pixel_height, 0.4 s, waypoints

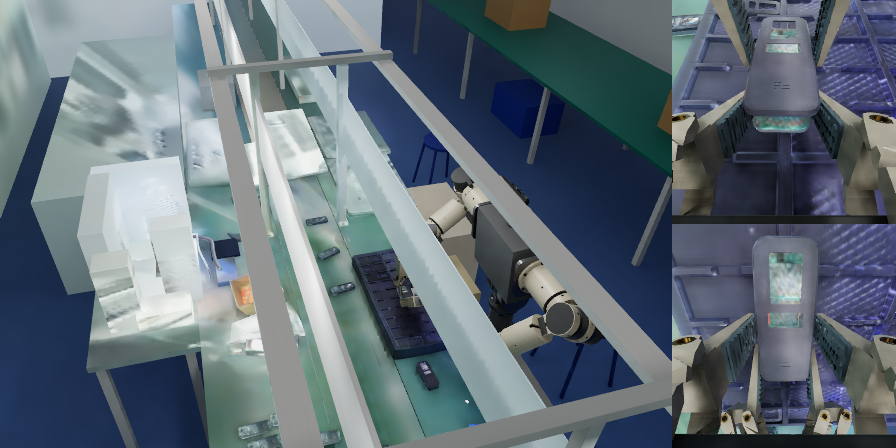R 301 1671 1728, 4 100 -7, 97 -2 25, 46. L 311 1690 1688, -18 70 69, 97 0 26, 45. Camera 1777, 0 60 80, 100 0 0

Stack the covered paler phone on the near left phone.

R406291106500500500515 L409300089500500500488
